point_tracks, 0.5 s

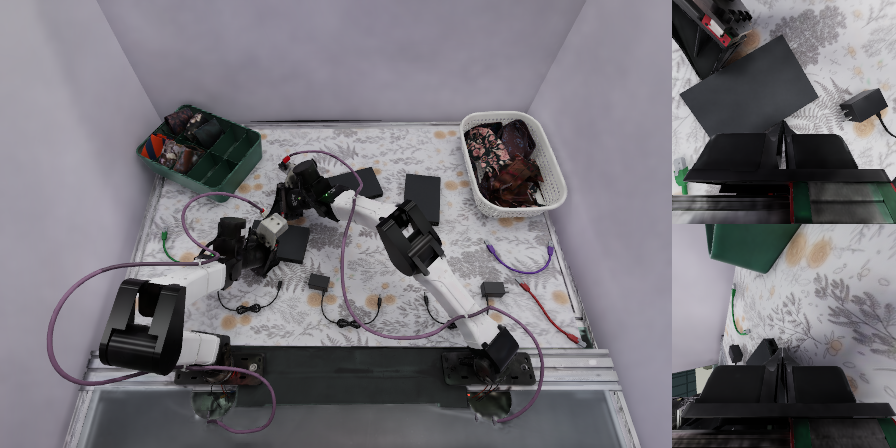R -185 -18 1109, -84 10 53, 53 -3 85, 0. L -156 95 1037, 55 -9 83, 74 52 -42, 0. Camera 950, -2 -52 -85
0: (304.3, 212.4, 1.046)
1: (267.5, 217.5, 1.101)
2: (272.2, 217.4, 1.118)
10: (242.3, 268.8, 0.937)
11: (279.0, 262.4, 1.032)
12: (273.8, 258.1, 1.041)

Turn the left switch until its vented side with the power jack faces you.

0: (290.4, 218.3, 1.053)
1: (255.6, 222.4, 1.112)
2: (260.7, 221.8, 1.128)
10: (242.4, 266.8, 0.943)
11: (279.2, 259.2, 1.037)
12: (274.0, 255.0, 1.046)
